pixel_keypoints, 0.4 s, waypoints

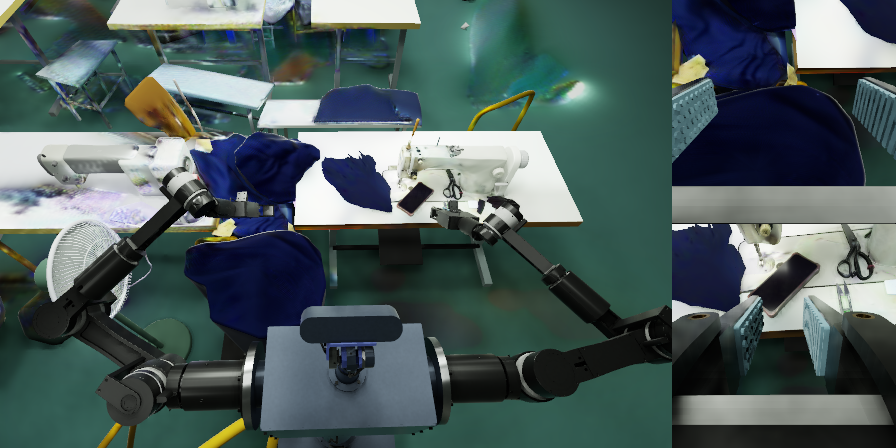R 359 -48 1256, -7 -23 97, 100 5 8, 28. L -248 -36 1121, 11 1 99, 99 -3 -11, 84. Camera 1234, 2 -55 -84

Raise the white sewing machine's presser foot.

R582493633568469612582469610 L448487604477483583449474593
